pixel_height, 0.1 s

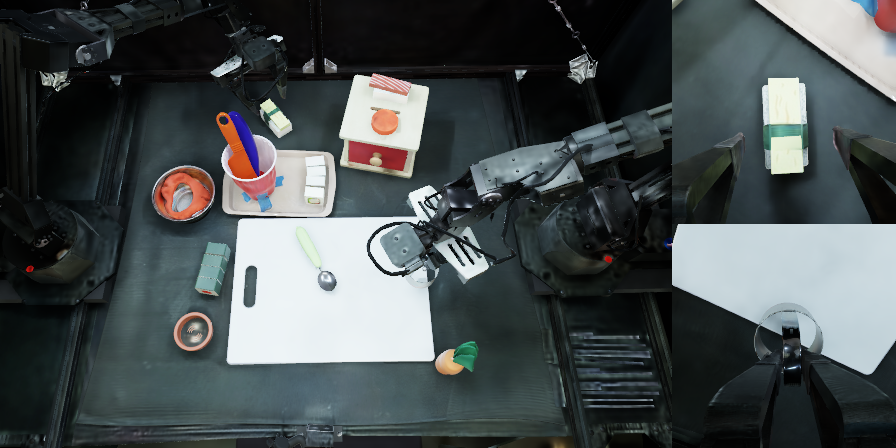R 146 717 254, -19 98 -11, -47 1 88, 11. L -139 780 620, 34 84 -43, -79 0 -62, 60. Camera 843, 0 91 40, 100 0 0

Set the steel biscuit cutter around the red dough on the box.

R420224163500511502489
